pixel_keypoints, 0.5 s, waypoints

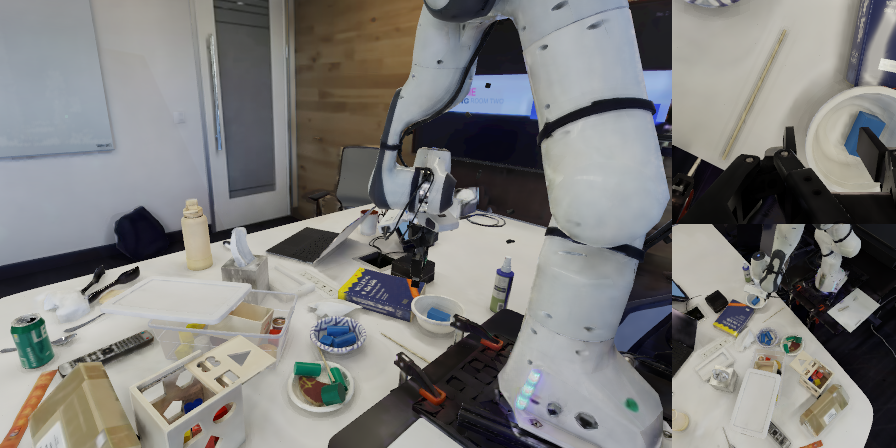R 214 146 968, -4 93 37, 35 -34 87, 49. Camera 635, 3 -94 -33

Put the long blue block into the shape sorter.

R609528574599594571607579561
